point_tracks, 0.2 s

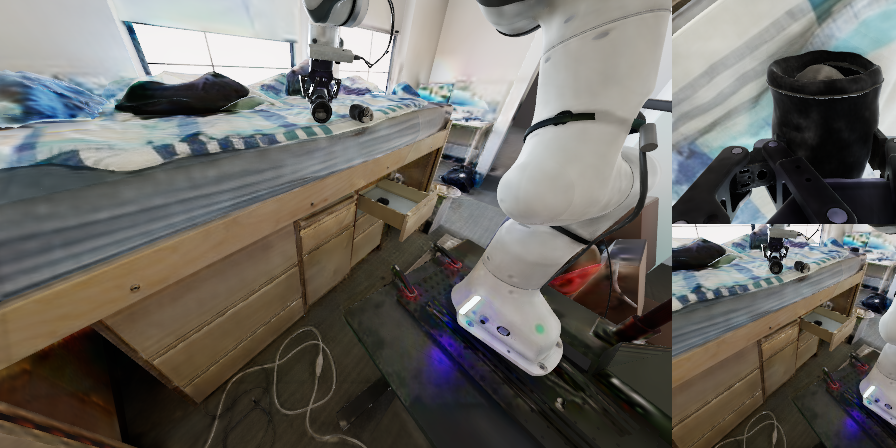R -60 -417 763, -11 75 65, -96 10 -27, 55. Camera 111, 4 -81 -59
0: (321.4, 67.2, 0.685)
1: (329.2, 108.8, 0.773)
2: (308.9, 107.7, 0.753)

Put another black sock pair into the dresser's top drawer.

0: (322.7, 67.6, 0.685)
1: (325.0, 108.8, 0.769)
2: (315.7, 108.3, 0.759)
